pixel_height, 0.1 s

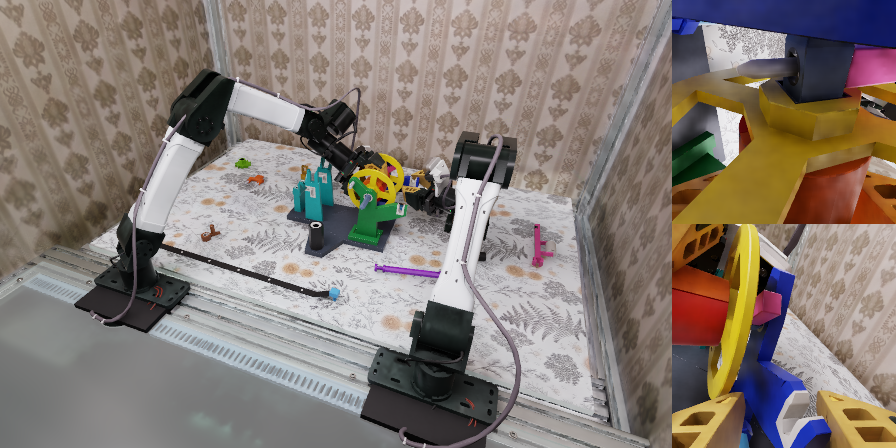R 187 489 869, -74 -3 68, 64 -35 68, 39. L 95 471 827, 77 50 -39, 50 -86 -10, 58. Camera 598, 0 58 82, 100 0 0

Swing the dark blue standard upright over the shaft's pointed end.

R411183109500500500501 L376183130502499498499
